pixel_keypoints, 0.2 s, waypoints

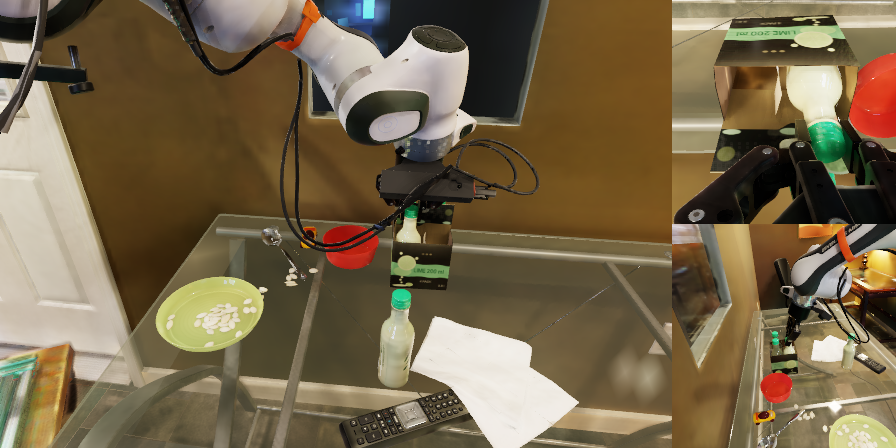R 140 -19 798, 4 63 78, -99 -7 11, 26. Camera 546, 0 -86 -51

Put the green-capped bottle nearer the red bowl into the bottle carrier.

R581415500581486501568484498
